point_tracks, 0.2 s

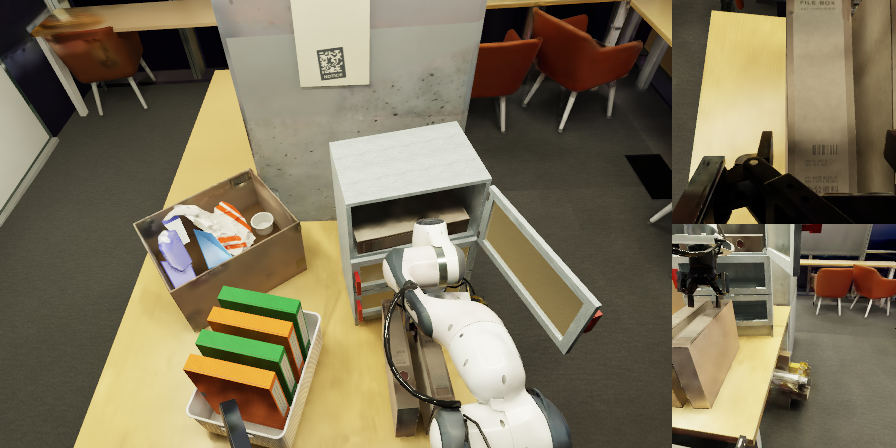R 257 309 1215, 10 92 39, -99 11 -1, 81. Camera 1389, -7 -67 -74
0: (430.6, 300.4, 1.169)
1: (449.7, 336.1, 1.216)
2: (412.7, 340.3, 1.215)

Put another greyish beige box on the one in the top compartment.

0: (432.0, 301.9, 1.171)
1: (450.9, 337.8, 1.217)
2: (414.0, 341.7, 1.216)
